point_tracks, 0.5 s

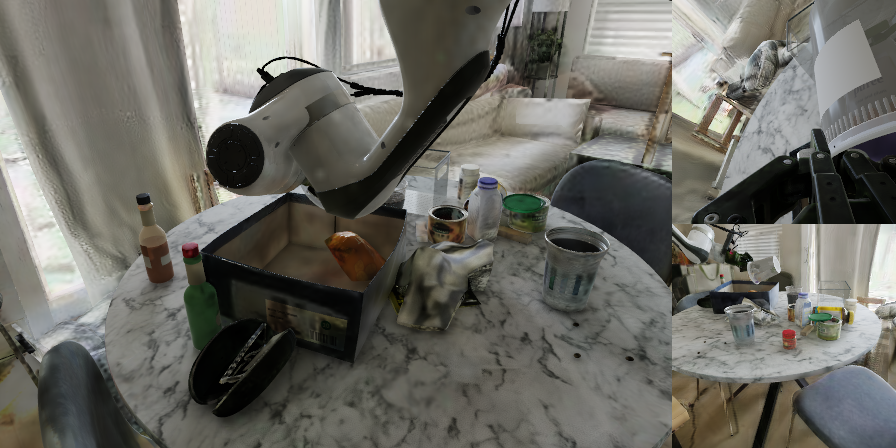R -55 -103 820, 15 -10 98, 72 69 -4, 6. Camera 485, -3 -90 -44
0: (288.3, 164.7, 0.702)
1: (300.1, 161.1, 0.821)
2: (310.8, 171.3, 0.820)

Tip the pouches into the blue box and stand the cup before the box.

0: (290.1, 187.9, 0.700)
1: (296.1, 169.0, 0.813)
2: (305.3, 175.7, 0.815)
